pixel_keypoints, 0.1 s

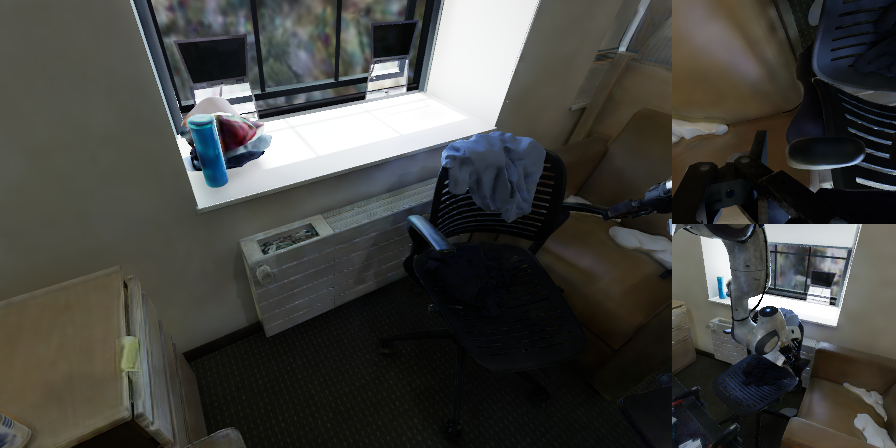R 810 -20 935, -10 34 94, -99 7 -13, 88. Camera 583, 2 -75 -66

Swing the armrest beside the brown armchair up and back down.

R820465503789488500768490506
